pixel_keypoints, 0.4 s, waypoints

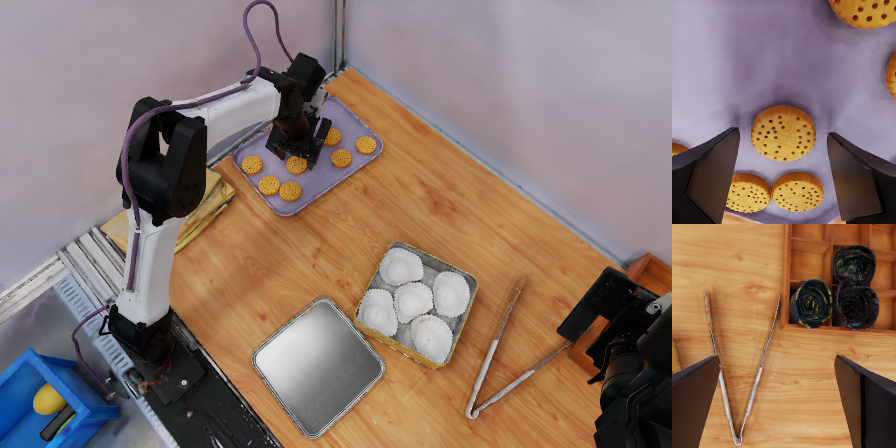R 360 137 479, 63 -24 74, 73 51 -45, 86. L -86 -150 887, 10 16 98, 94 32 -14, 67. Camera 764, 0 -43 -90

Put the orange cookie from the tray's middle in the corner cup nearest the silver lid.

R783746500 L450378506478414506446399504
